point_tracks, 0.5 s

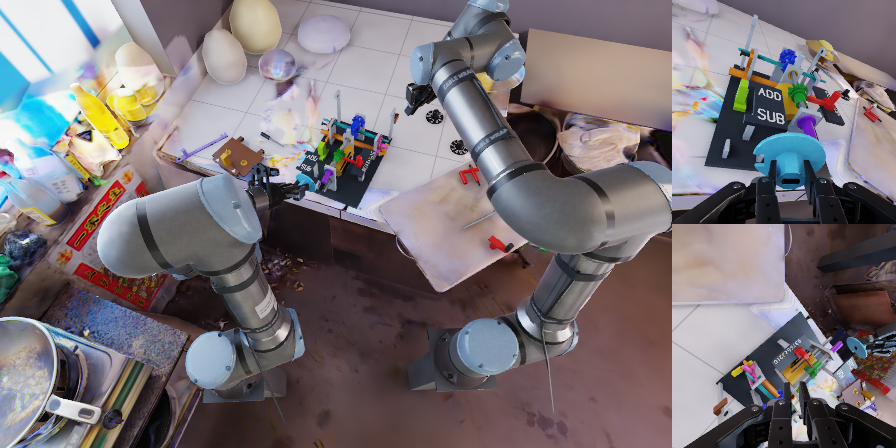R 206 -315 998, -39 49 78, -81 23 -54, 12. L -106 -118 1129, 62 -28 73, 78 24 -57, 29. Camera 1068, -2 -47 -89
0: (437.0, 74.8, 0.904)
1: (414.8, 109.7, 1.007)
2: (406.7, 110.4, 0.989)
10: (273.4, 195.0, 1.041)
11: (307.9, 187.8, 1.115)
12: (296.5, 185.0, 1.143)

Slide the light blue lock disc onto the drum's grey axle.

0: (437.0, 74.8, 0.904)
1: (414.8, 109.7, 1.007)
2: (406.6, 110.4, 0.989)
10: (286.7, 212.0, 1.087)
11: (316.1, 198.6, 1.160)
12: (311.8, 198.5, 1.173)
